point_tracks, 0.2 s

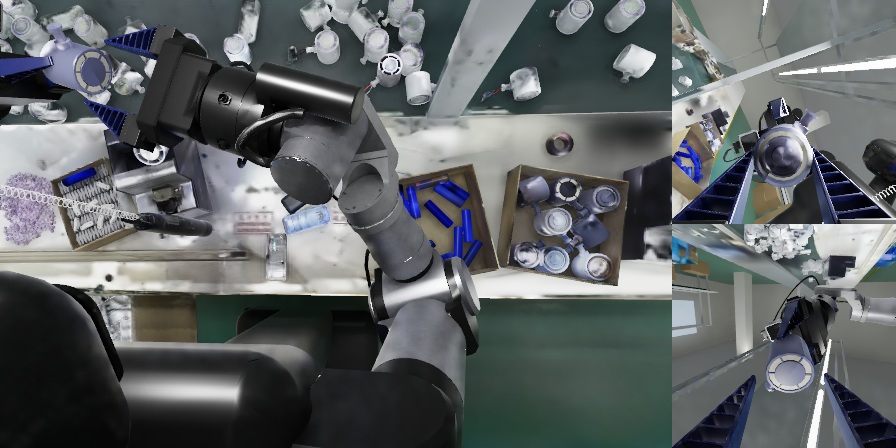R -271 -175 463, -91 -32 28, -33 94 1, 71. L -323 -193 477, 94 -13 -30, -27 24 -93, 54. Camera 855, -6 -10 -99
0: (186.6, 98.6, 0.430)
1: (117.3, 37.9, 0.463)
2: (92.0, 111.7, 0.464)
10: (-0.6, 87.8, 0.513)
11: (37.8, 59.6, 0.442)
12: (93.4, 68.1, 0.511)

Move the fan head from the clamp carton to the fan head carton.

0: (179.4, 97.3, 0.433)
1: (111.5, 37.1, 0.466)
2: (86.5, 111.1, 0.468)
10: (-0.6, 87.9, 0.513)
11: (54.9, 62.3, 0.461)
12: (79.6, 66.1, 0.492)
